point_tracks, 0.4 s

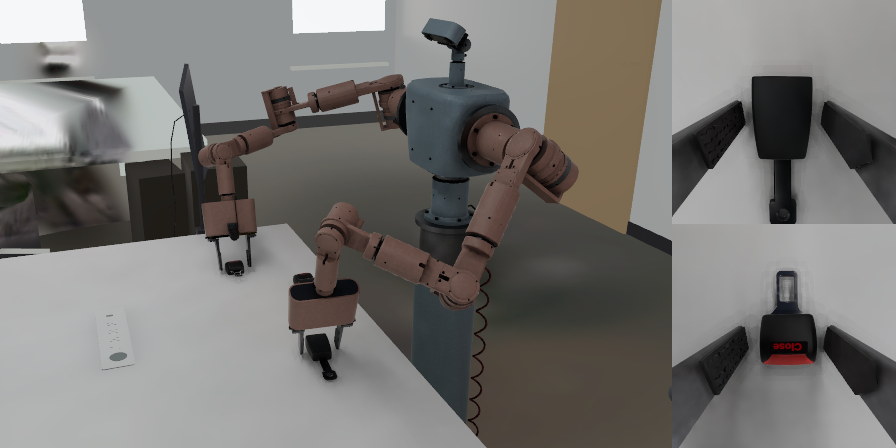R -290 116 2095, 11 99 -1, -95 10 -30, 75. L -39 274 1659, -8 74 66, 97 -9 22, 76. Camera 850, 0 -94 -34
0: (230.4, 222.7, 2.097)
1: (251.3, 262.2, 2.109)
2: (218.5, 266.2, 2.081)
10: (322.6, 309.3, 1.579)
11: (339.4, 341.8, 1.669)
12: (298.4, 347.2, 1.648)

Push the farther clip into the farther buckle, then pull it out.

0: (230.3, 224.7, 2.099)
1: (251.4, 264.1, 2.112)
2: (218.5, 268.2, 2.083)
10: (322.6, 311.4, 1.581)
11: (339.5, 343.6, 1.671)
12: (298.5, 349.1, 1.650)
